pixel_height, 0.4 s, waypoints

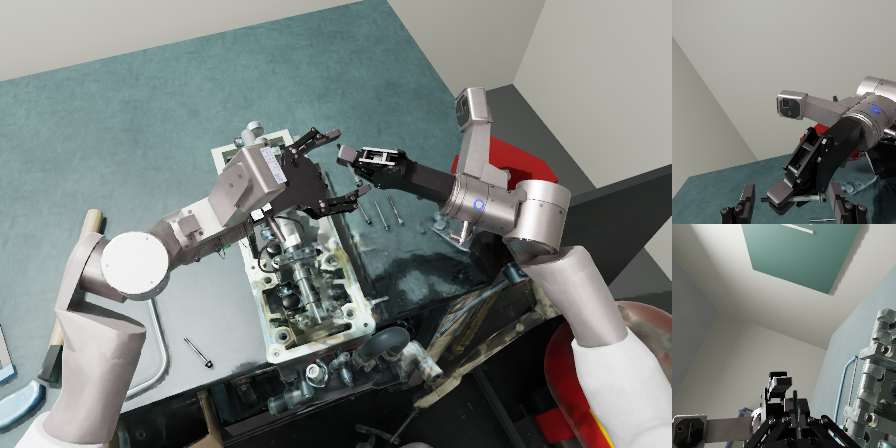R 11 464 388, -95 -22 22, -14 93 33, 4. L 11 459 370, 83 9 55, 47 40 -79, 68. Camera 689, 0 85 53, 100 0 0

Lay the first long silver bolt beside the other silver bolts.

R345156226500500500496 L339168231500500500502
